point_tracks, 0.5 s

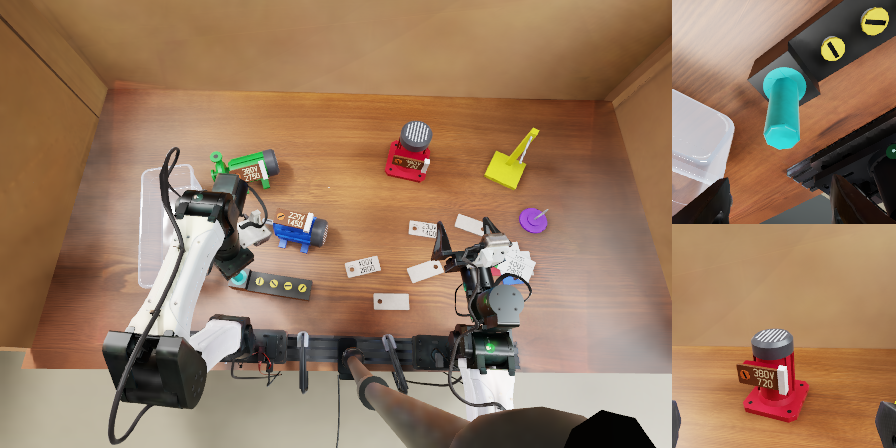R 262 2 753, -12 -94 33, 99 -9 10, 95. L -236 88 798, -19 45 88, 70 69 -20, 46. Camera 930, -1 -36 -93
0: (477.7, 282.4, 0.714)
1: (436.6, 227.3, 0.748)
2: (489.8, 222.3, 0.759)
10: (223.3, 242.2, 0.693)
11: (237.5, 275.2, 0.792)
12: (218.1, 253.7, 0.805)

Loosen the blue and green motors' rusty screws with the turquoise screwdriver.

0: (477.7, 282.4, 0.713)
1: (436.6, 227.2, 0.747)
2: (489.9, 222.3, 0.759)
10: (212.1, 250.5, 0.700)
11: (239.6, 276.1, 0.804)
12: (217.6, 259.0, 0.818)
